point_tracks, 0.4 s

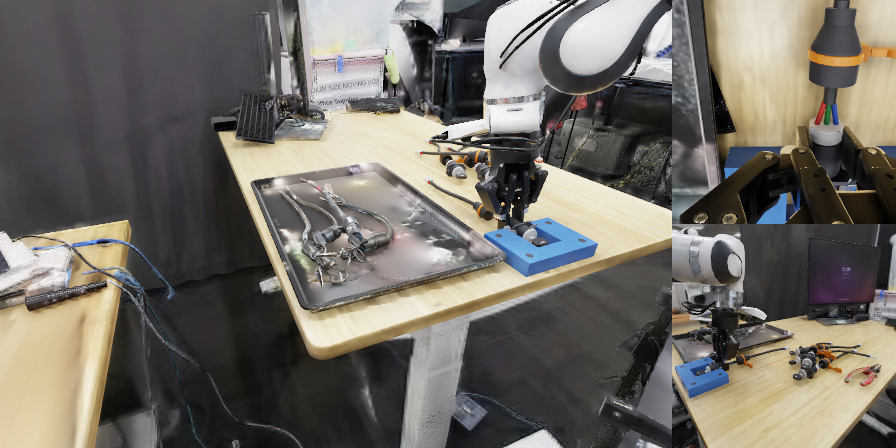R 307 0 661, 12 93 35, 92 -24 31, 27. Camera 346, -3 -88 -48
0: (513.1, 156.2, 0.619)
1: (499.6, 227.1, 0.653)
2: (520.6, 220.7, 0.668)

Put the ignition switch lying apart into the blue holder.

0: (511.4, 156.7, 0.621)
1: (504.3, 225.7, 0.659)
2: (513.1, 223.1, 0.665)
